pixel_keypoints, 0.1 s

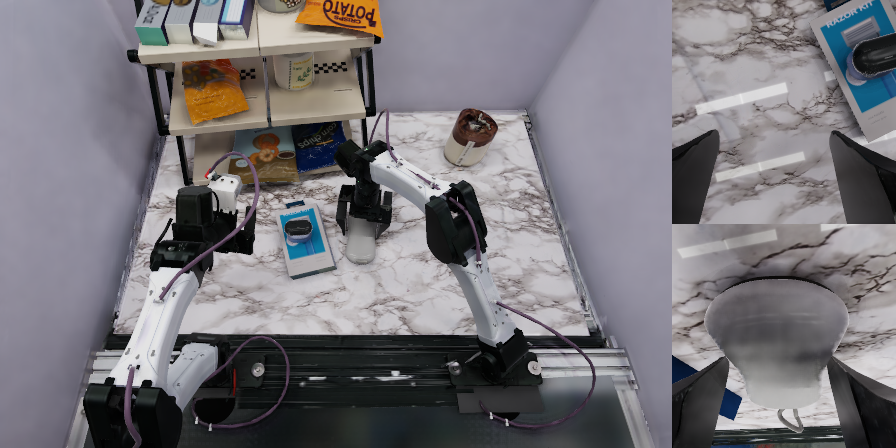R 69 15 1081, -1 51 86, 99 11 -6, 81. L -229 16 920, 15 -30 94, 98 18 -9, 87. Camera 959, 1 -50 -86

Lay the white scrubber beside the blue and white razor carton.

R530470500516506499538510501 L374539499422518497375503500
